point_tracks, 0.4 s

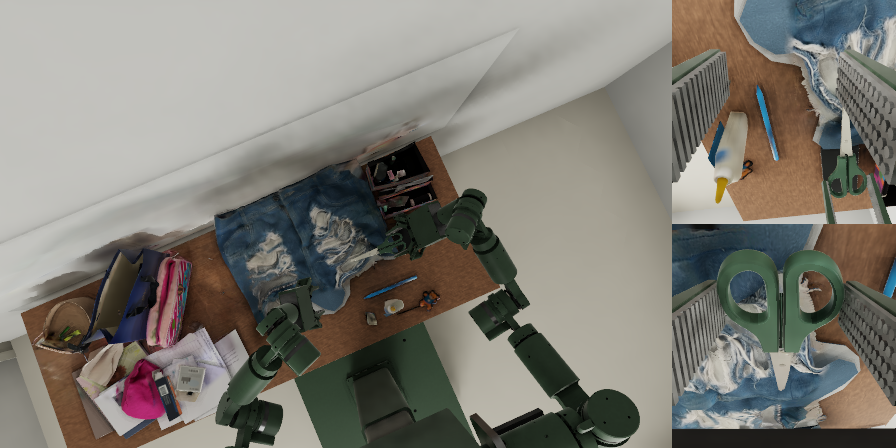R 165 55 1355, -40 32 86, 34 92 -18, 58. L -49 193 1220, 21 4 98, -23 -97 9, 53. Camera 1458, 0 -10 -100
0: (418.3, 230.8, 1.252)
1: (389.9, 230.9, 1.362)
2: (400.0, 256.8, 1.348)
10: (303.7, 306.4, 1.103)
11: (313.4, 286.2, 1.223)
12: (319.9, 314.6, 1.217)

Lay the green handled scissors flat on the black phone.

0: (457.8, 213.4, 1.295)
1: (423.7, 215.6, 1.397)
2: (433.7, 238.7, 1.388)
10: (303.8, 306.4, 1.102)
11: (313.3, 285.5, 1.223)
12: (320.1, 315.2, 1.216)
